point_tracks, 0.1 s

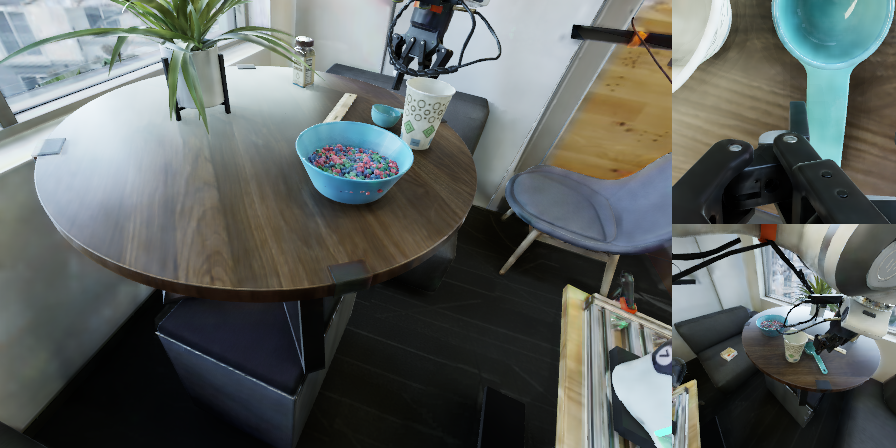R 149 -289 697, -26 82 51, -64 -54 55, 47. Camera 303, 10 -74 -67
0: (428.3, 25.4, 0.635)
1: (417.9, 94.0, 0.678)
2: (394.2, 84.1, 0.715)

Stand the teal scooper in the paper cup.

0: (435.7, 25.3, 0.634)
1: (424.7, 94.0, 0.682)
2: (401.1, 83.5, 0.718)
